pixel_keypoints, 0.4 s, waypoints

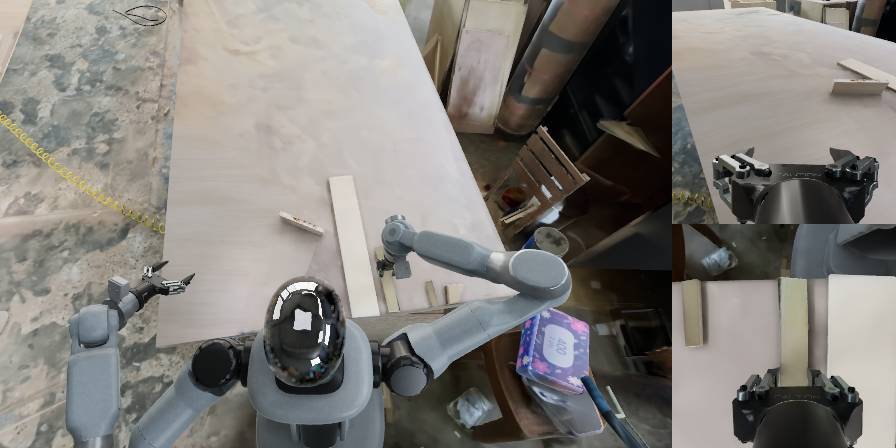R 177 178 1228, 0 48 88, -99 11 -6, 38. L -484 137 1114, 35 -37 86, 91 36 -21, 101. Camera 1996, 1 -46 -89

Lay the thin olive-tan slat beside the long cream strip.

R555558503556576502544579503
